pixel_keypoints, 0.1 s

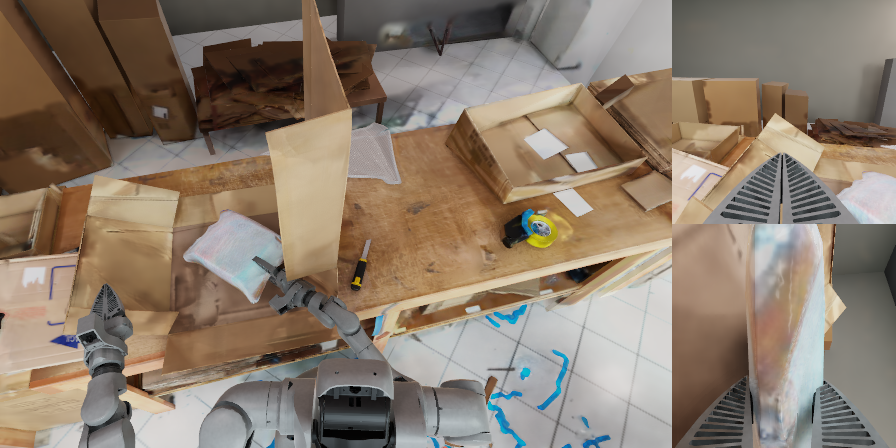R -274 150 1359, -77 -38 51, -17 -66 -74, 71. L -605 172 1006, -39 -64 66, 92 -33 23, 0. Camera 1309, 2 -55 -84

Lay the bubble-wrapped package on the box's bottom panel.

R448586501428572494422558513 L273652500277595500269599500
